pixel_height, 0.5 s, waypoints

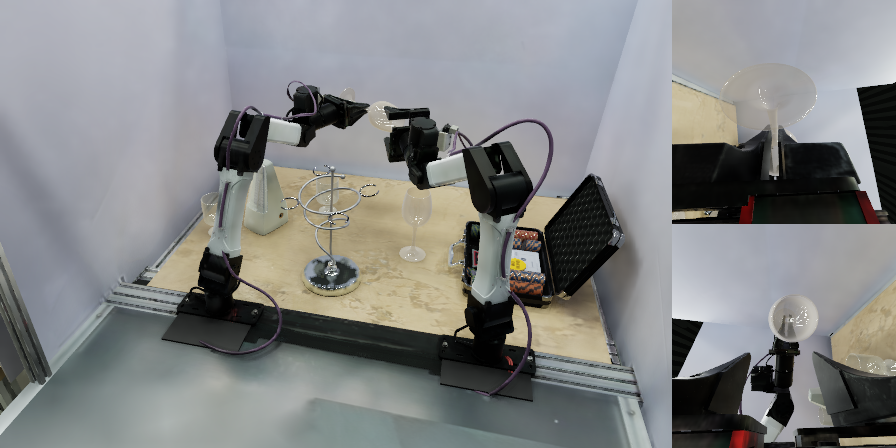R 141 536 1283, -10 -10 99, 5 99 11, 88. L 78 540 1416, 75 -6 66, 0 -100 -9, 10. Camera 859, 0 55 83, 100 0 0

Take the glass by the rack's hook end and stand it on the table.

R390126319499500500501 L365107326503501496490
